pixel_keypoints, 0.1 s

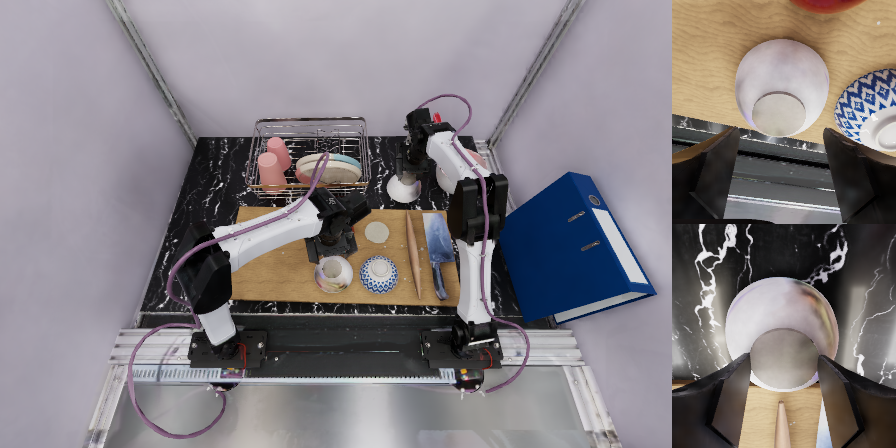R 239 -159 980, 1 11 99, 100 0 -1, 55. L -12 85 800, -5 28 96, 97 -21 11, 71. Camera 854, -1 -51 -86

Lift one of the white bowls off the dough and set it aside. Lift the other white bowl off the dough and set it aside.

R581417518563435516580434516 L498543522510551518481560519
